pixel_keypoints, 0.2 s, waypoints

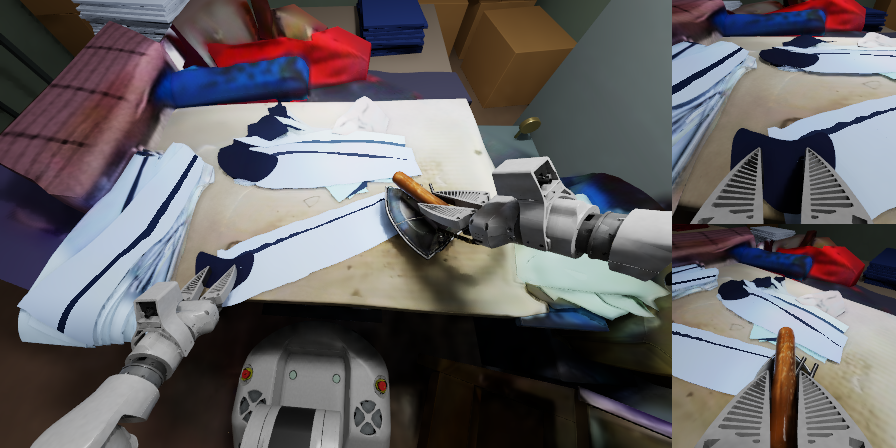R 206 -46 487, -44 -24 87, 78 -58 24, 35. L -286 119 562, 0 -42 91, 100 -5 -2, 55. Camera 561, -4 -44 -90

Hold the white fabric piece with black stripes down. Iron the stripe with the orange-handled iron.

R694493501631473522639467501 L355626480400569484366572484
